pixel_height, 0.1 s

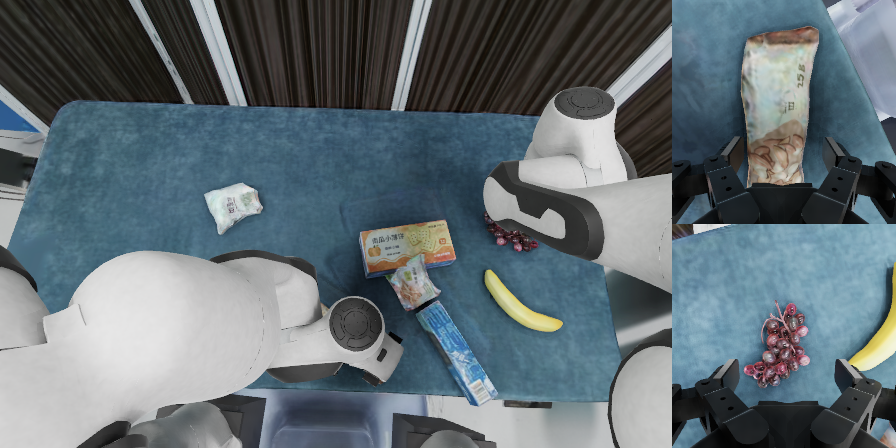R 390 732 316, 21 98 -6, -28 0 -96, 85. L 18 841 65, -1 100 0, -55 -1 -84, 70. Camera 868, -1 93 37, 100 1 0

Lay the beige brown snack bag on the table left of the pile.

R528212136500500500501 L350345025499500499500
